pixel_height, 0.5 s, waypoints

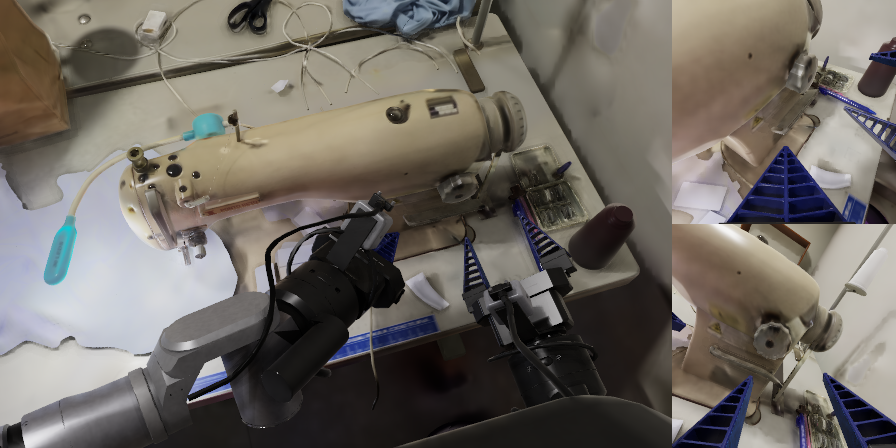R 207 695 344, -28 -1 96, 82 -52 23, 73. L 77 707 342, 57 42 70, 77 1 -63, 0. Camera 824, 0 89 45, 100 0 0

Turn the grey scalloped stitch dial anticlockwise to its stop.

R497233129500500500501 L393238118500500500500
